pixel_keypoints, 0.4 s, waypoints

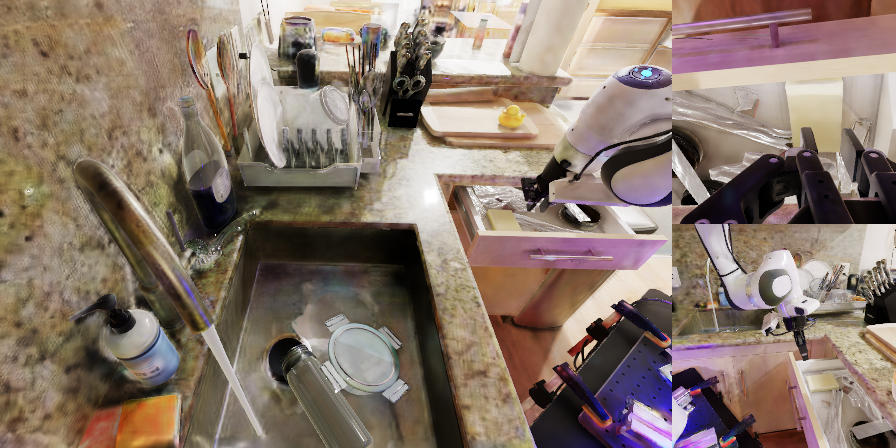R 479 -43 774, 7 51 86, -99 -9 13, 25. Camera 669, 2 -73 -68

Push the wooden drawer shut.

R725464433702510446693507443
